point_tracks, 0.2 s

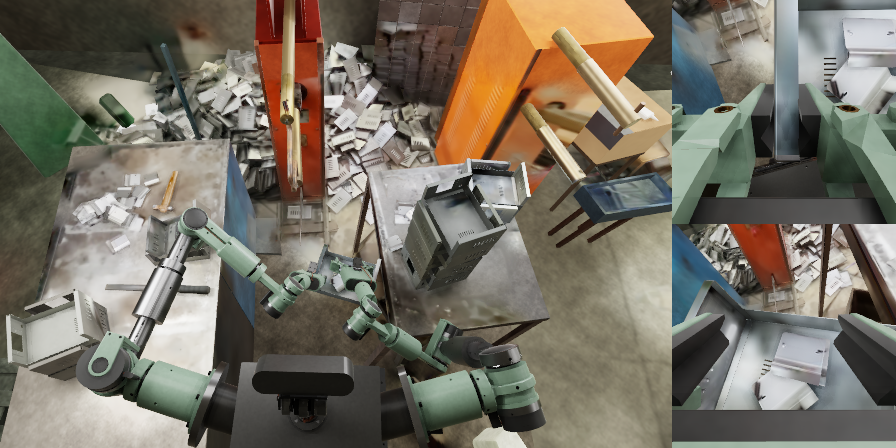R 44 131 1380, -16 -29 95, 97 15 21, 72. L -71 182 1386, 12 5 99, 96 25 -13, 12. Camera 1385, 1 -49 -87
0: (355.9, 276.0, 1.267)
1: (336.0, 260.0, 1.371)
2: (361.4, 263.6, 1.390)
10: (309.0, 279.2, 1.267)
11: (320.0, 277.6, 1.384)
12: (311.2, 275.1, 1.388)

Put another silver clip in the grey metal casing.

0: (357.0, 275.3, 1.266)
1: (336.2, 259.1, 1.369)
2: (362.6, 262.6, 1.390)
10: (308.9, 279.2, 1.267)
11: (318.2, 277.1, 1.385)
12: (312.8, 275.5, 1.387)
